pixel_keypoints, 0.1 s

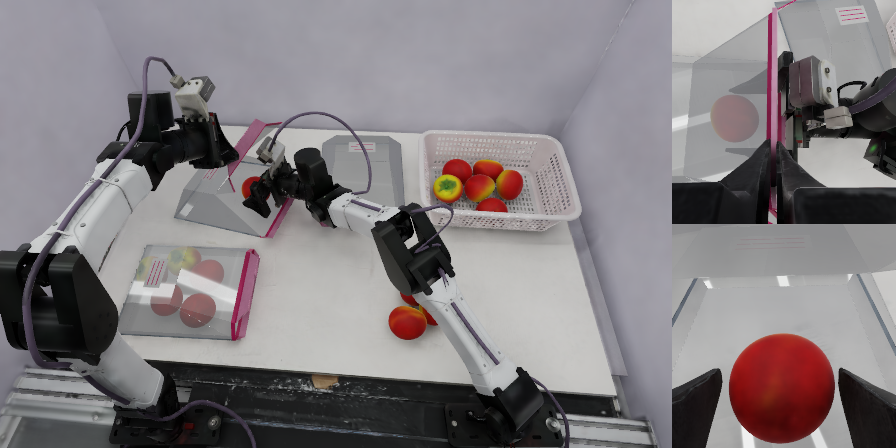R -196 -86 1002, -91 -18 37, 37 -76 53, 86. L -209 -144 835, 47 -32 82, 88 9 -47, 3. Camera 838, -3 -57 -82

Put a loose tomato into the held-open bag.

R460460496405472492427422496 L353412500401394502395394498
